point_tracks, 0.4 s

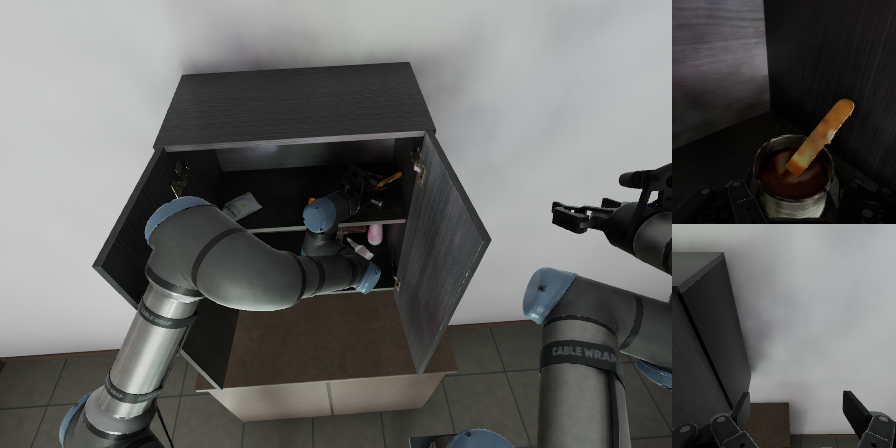R 439 -35 650, -3 -32 95, 100 -7 1, 88. L 124 -114 1099, 55 -31 78, 81 45 -39, 67. Camera 1156, -3 -63 -78
0: (631.6, 225.8, 0.536)
1: (548.5, 206.6, 0.650)
2: (607.5, 202.7, 0.650)
10: (356.7, 196.7, 1.005)
11: (388.6, 192.8, 1.082)
12: (364.5, 181.2, 1.116)

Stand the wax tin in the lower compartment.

10: (347.0, 206.9, 0.932)
11: (376.0, 198.4, 1.019)
12: (356.3, 190.3, 1.040)
